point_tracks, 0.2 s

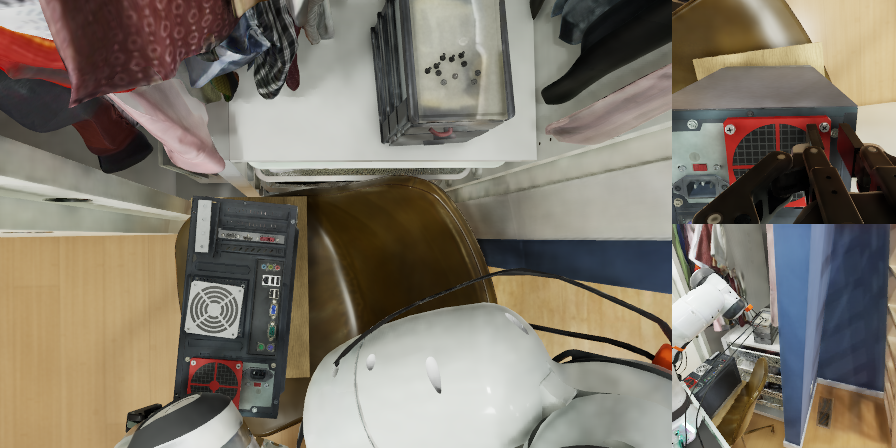R -235 287 786, -8 3 100, -99 -11 -7, 21. Camera 731, 8 -2 -100
0: (166.5, 437.7, 0.666)
1: (199.5, 408.3, 0.787)
2: (173.4, 406.2, 0.784)

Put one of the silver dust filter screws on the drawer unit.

0: (167.1, 439.8, 0.663)
1: (200.1, 409.7, 0.784)
2: (173.9, 407.9, 0.781)
